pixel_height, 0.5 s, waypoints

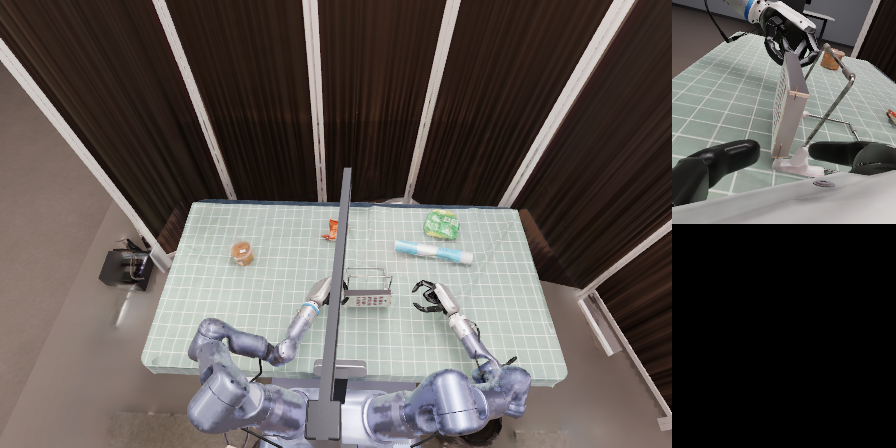R 243 1162 498, -97 23 7, 2 -22 98, 34, tips 4 99 112, -6 128 137, -12 84 79, -28 86 69, -45 90 61. L 21 1172 512, 92 39 0, 0 2 100, 16, tips -7 98 110, 11 118 140, 15 85 84, 32 86 77, 52 89 73. Camera 1269, -1 82 57, 100 2 0

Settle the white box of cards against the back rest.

R418296115500502500507t500500500i500500500 L347294097497500504484i500500500
